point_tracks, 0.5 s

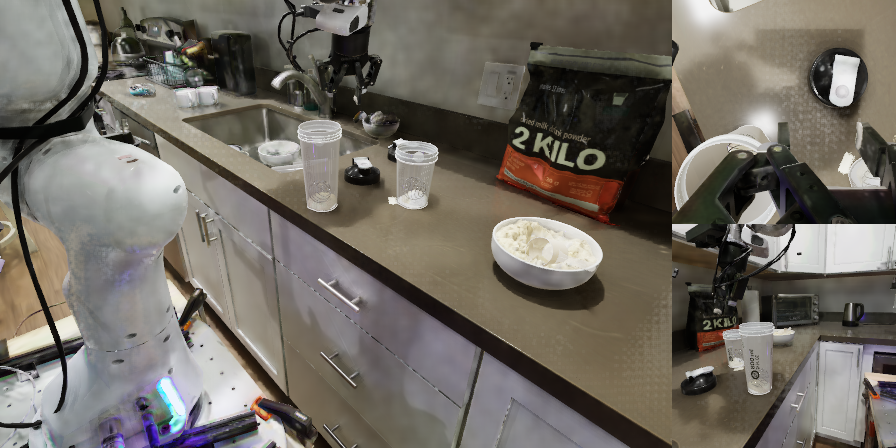R 21 -270 879, -6 68 73, 95 -19 25, 53. Camera 432, -1 -86 -51
0: (349.8, 46.2, 0.791)
1: (329.5, 102.9, 0.870)
2: (361.0, 99.0, 0.888)

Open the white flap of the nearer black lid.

0: (372.6, 88.7, 0.850)
1: (348.2, 128.6, 0.948)
2: (377.7, 125.7, 0.963)
